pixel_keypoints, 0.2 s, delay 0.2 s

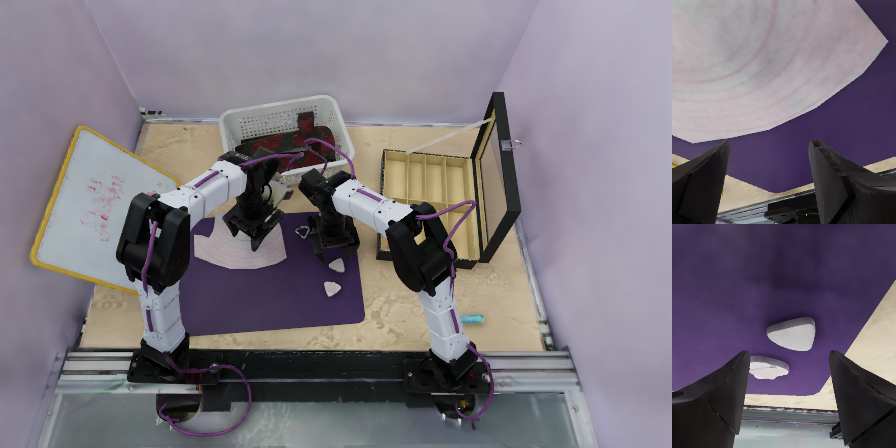R -1 82 1043, -2 50 87, 98 -18 13, 60. L -221 36 1018, -5 50 87, 81 52 -25, 59. Camera 990, 4 -49 -87

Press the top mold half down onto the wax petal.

R500517515482555513516545514 L405485500425535499399508501
